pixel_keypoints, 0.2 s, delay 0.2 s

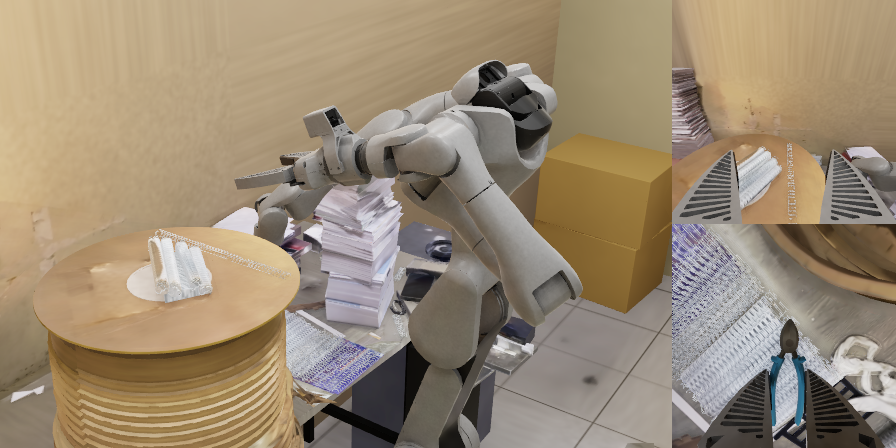R -197 256 2234, -15 83 54, -97 -1 -25, 46. L -135 -97 1645, -77 6 64, 57 -37 73, 119. Camera 1255, 0 -90 -43

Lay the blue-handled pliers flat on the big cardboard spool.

R428583497434639497412640498
